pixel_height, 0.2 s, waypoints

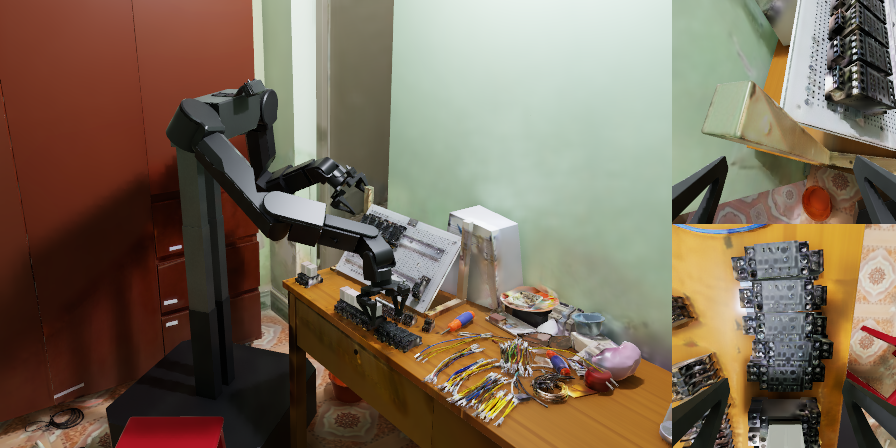R 135 824 1526, 13 97 -20, -82 -1 -57, 88. L 86 669 2044, 73 62 -29, -61 39 -69, 99. Camera 874, 0 34 94, 100 0 0

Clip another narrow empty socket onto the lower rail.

R385325027507501505499
